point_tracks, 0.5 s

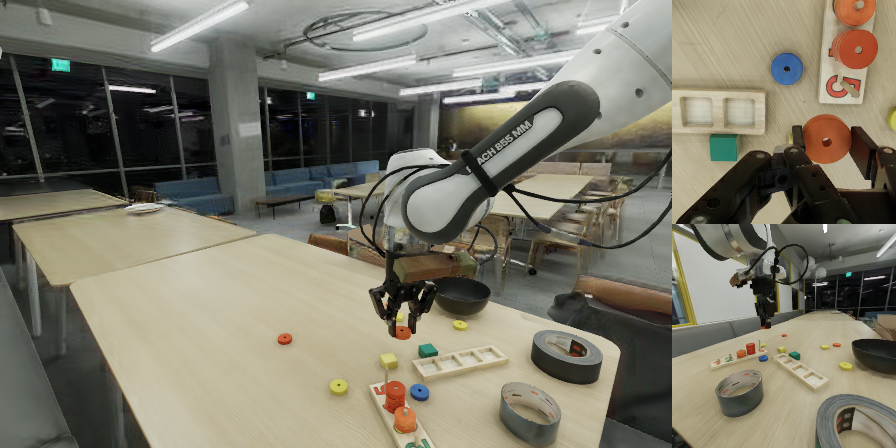R 131 208 649, 1 97 23, -96 7 -27, 36. Camera 500, -2 -97 -25
0: (404.3, 271.9, 0.622)
1: (414.6, 326.4, 0.657)
2: (389.2, 330.9, 0.641)

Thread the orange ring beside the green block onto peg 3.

0: (409.1, 296.7, 0.539)
1: (411.8, 358.3, 0.571)
2: (401.2, 360.5, 0.566)
